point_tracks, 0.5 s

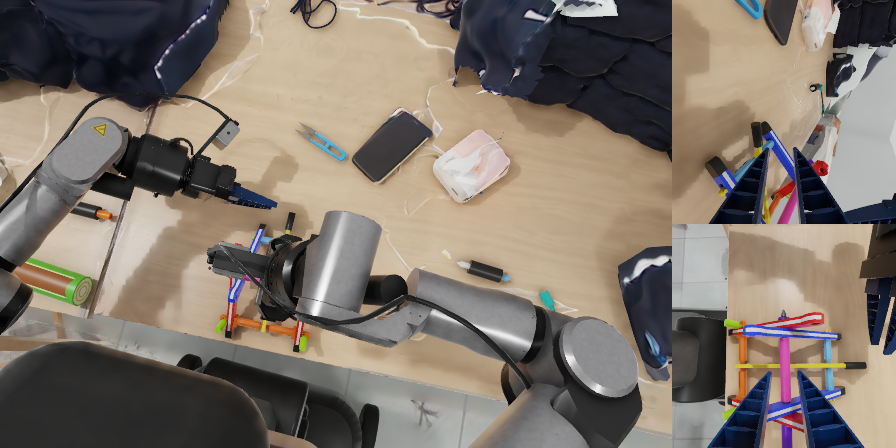R -108 86 762, -42 12 90, 20 -96 22, 25. L -122 -34 846, 87 28 41, 45 -8 -89, 23. Camera 911, 0 -22 -98
0: (293.8, 276.5, 0.654)
1: (265.1, 292.0, 0.757)
2: (271.6, 264.1, 0.767)
10: (200.2, 183.6, 0.797)
11: (271.1, 203.5, 0.827)
12: (263.3, 206.4, 0.865)

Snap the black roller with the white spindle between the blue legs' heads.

0: (290.3, 270.4, 0.595)
1: (258.1, 296.4, 0.696)
2: (269.0, 250.6, 0.711)
10: (200.1, 183.8, 0.797)
11: (271.0, 203.6, 0.827)
12: (263.2, 206.5, 0.865)
